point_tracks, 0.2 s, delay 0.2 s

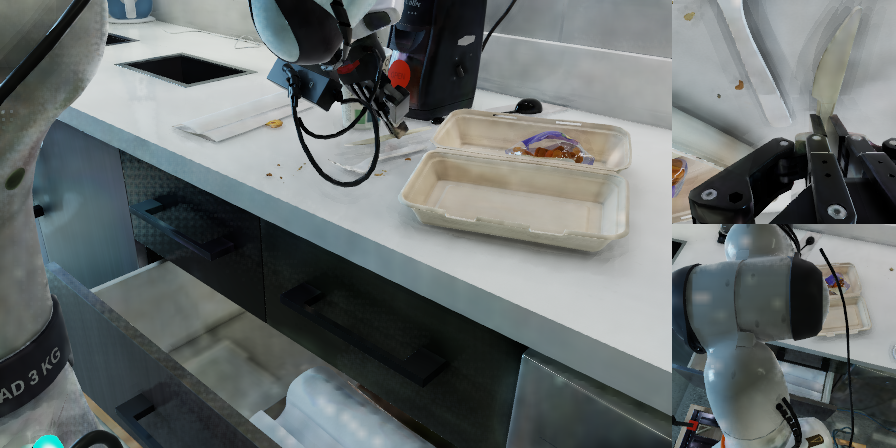R 88 -140 884, 47 60 64, -51 -41 76, 10. Camera 309, 0 -89 -46
0: (359.6, 62.6, 0.807)
1: (402.9, 129.9, 0.873)
2: (390.8, 124.0, 0.895)

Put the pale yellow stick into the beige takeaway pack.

0: (361.0, 33.2, 0.774)
1: (404.2, 104.8, 0.842)
2: (395.6, 101.2, 0.858)
